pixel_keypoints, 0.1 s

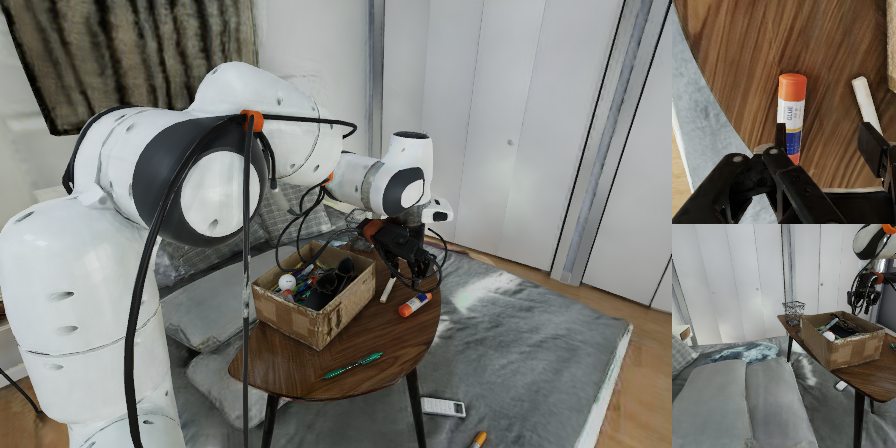R 161 130 832, 5 86 50, -69 -33 64, 56. Camera 590, -5 -89 -45

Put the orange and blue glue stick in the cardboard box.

R580525522593602510564579518
